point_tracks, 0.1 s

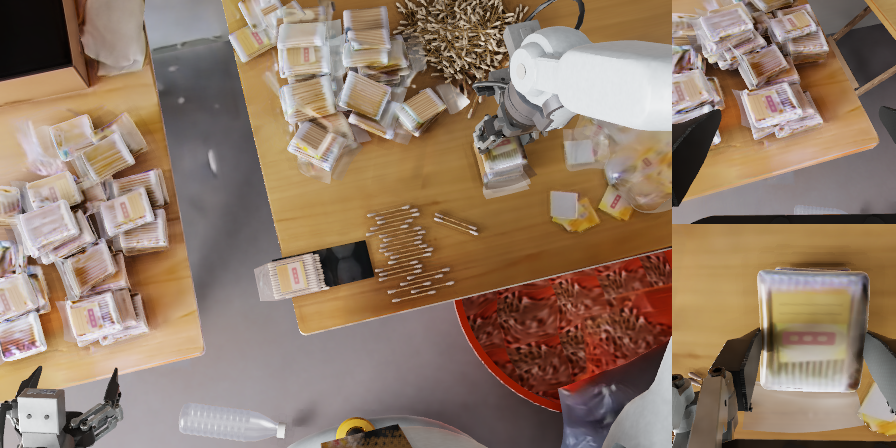R 254 -118 1284, -2 24 97, 97 -21 8, 61. L -332 187 1080, 3 -61 79, 100 2 -2, 98. Camera 1265, 0 -27 -96
0: (519.7, 118.5, 1.167)
1: (475.9, 152.5, 1.280)
2: (526.6, 141.8, 1.287)
10: (51.2, 444.9, 0.985)
11: (124.4, 369.6, 1.079)
12: (33.2, 367.3, 1.081)

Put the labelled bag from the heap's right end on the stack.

0: (519.7, 124.6, 1.184)
1: (482.6, 155.9, 1.298)
2: (521.9, 148.3, 1.302)
